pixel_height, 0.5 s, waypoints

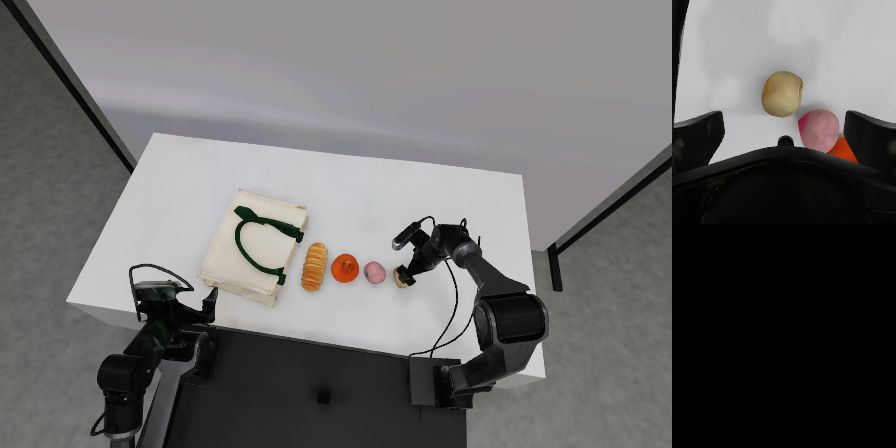R 239 937 396, -10 99 9, -78 -2 -63, 98. L -300 795 279, 14 54 83, -99 1 16, 99. Camera 1086, 2 87 49, 100 -2 0

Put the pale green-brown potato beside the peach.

R418267152500499499501 L191290291500500500500
